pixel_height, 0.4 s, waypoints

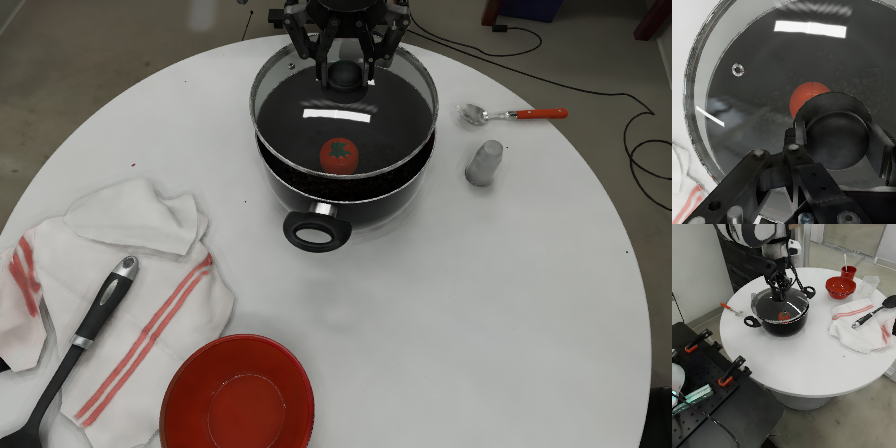R 10 387 407, -1 100 3, 100 1 -1, 46. Camera 560, 0 89 46, 100 0 0

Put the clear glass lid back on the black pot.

R346084177497499500460
